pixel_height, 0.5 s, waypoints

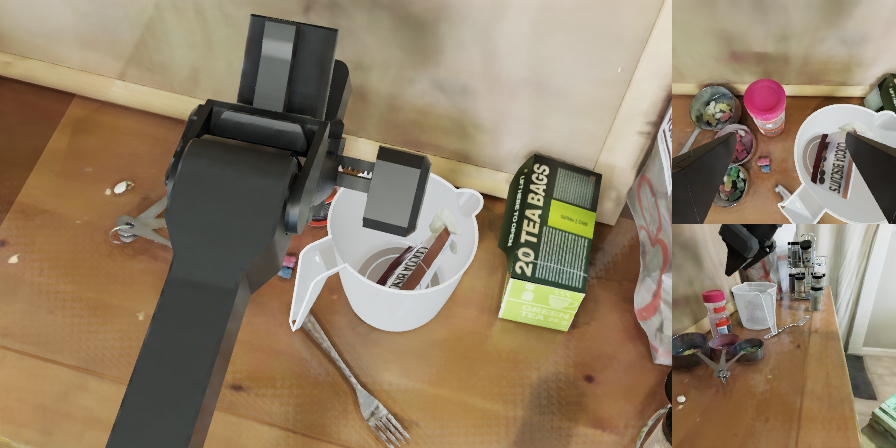R -15 598 414, 18 77 61, 96 0 -28, 86. Camera 777, -1 86 51, 100 1 0

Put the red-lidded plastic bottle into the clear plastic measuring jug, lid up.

R317141130512442503500
